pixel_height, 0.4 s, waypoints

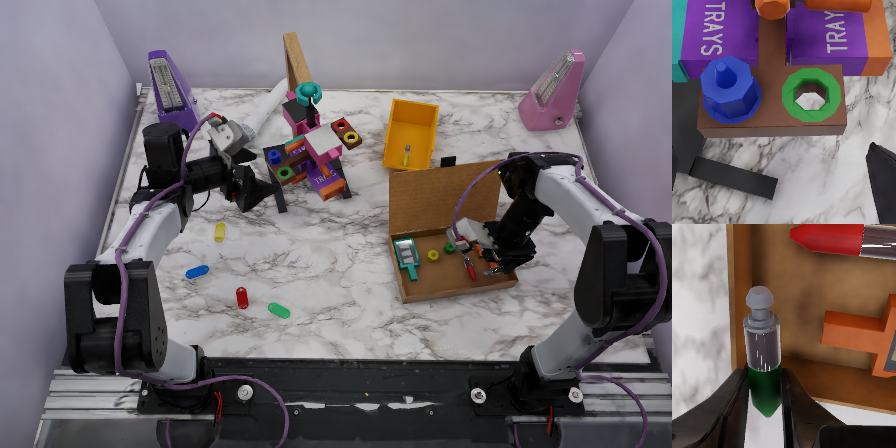R 343 870 409, -21 95 -24, -23 19 95, 13. L -131 752 548, 83 24 51, 53 -1 -85, 83. Camera 936, 1 87 50, 100 -1 0

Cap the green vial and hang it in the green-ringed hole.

R504266069499500500487 L262171184500500500501
